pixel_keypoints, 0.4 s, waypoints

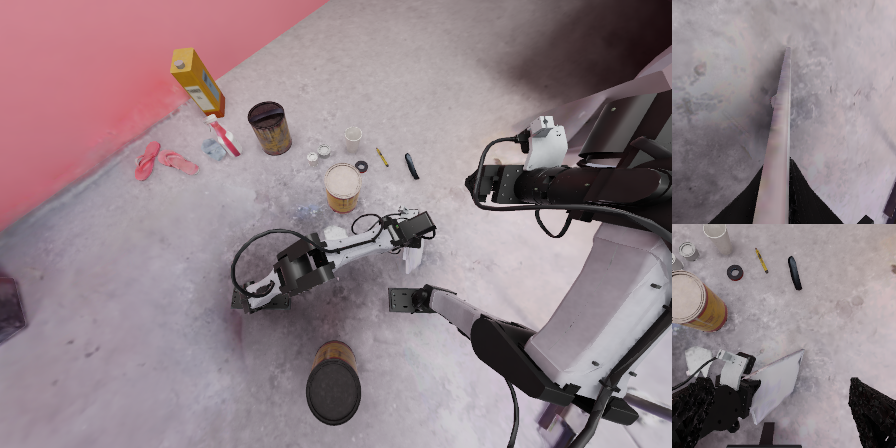R 334 -90 402, 4 -28 96, 100 1 -4, 94. L 273 52 692, 53 11 84, 83 10 -54, 10. Camera 907, -2 -29 -96

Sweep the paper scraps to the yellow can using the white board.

R714445500626438500684438500 L543518505550520527544519513
